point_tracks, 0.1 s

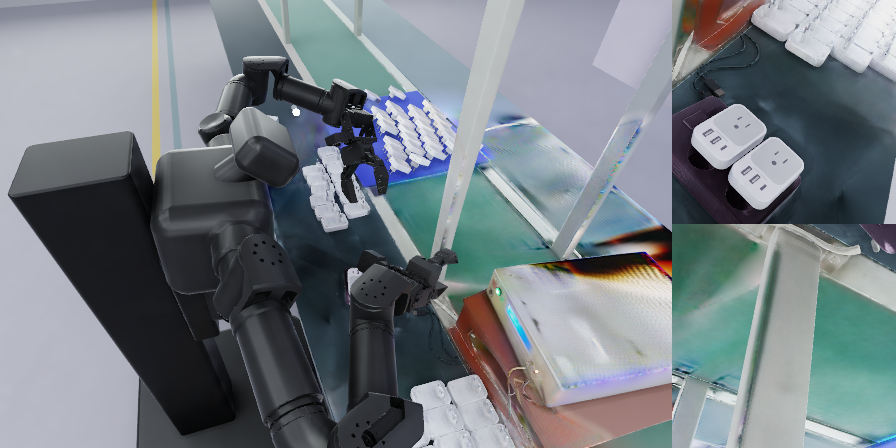R 266 117 996, 59 2 80, 32 -92 -21, 61. L 93 -58 1175, 22 97 -4, -66 18 73, 105. Camera 1002, 0 -72 -70
0: (425.9, 276.9, 0.899)
1: (440.5, 287.8, 1.005)
2: (453.2, 257.4, 0.987)
10: (359.6, 162.6, 1.180)
11: (353.7, 208.3, 1.220)
12: (385.5, 198.7, 1.129)

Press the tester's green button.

0: (434.6, 284.9, 0.916)
1: (453.6, 290.1, 1.017)
2: (468.1, 263.2, 0.986)
10: (359.5, 162.7, 1.180)
11: (353.7, 208.3, 1.220)
12: (385.5, 198.8, 1.129)
